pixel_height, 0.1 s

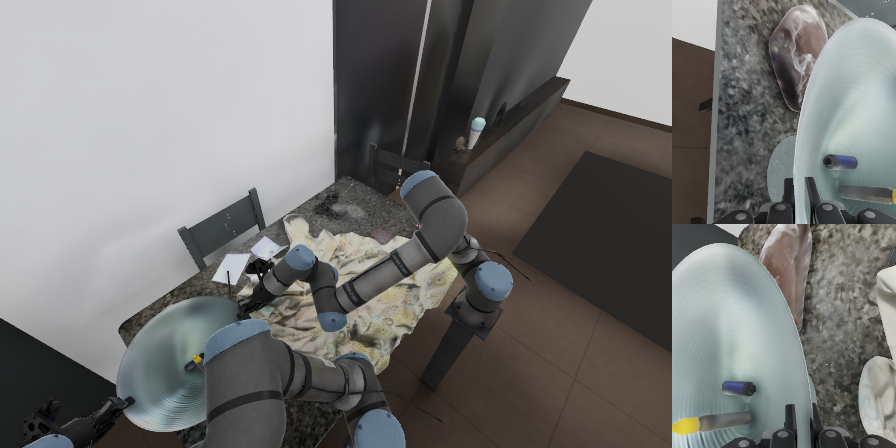R -311 892 467, -68 70 -21, 52 67 53, 11. L -554 887 216, 19 70 69, 52 -66 53, 10. Camera 1066, -1 72 70, 100 1 0

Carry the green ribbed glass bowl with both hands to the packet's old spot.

R242315175500500500532 L128404179500500500533
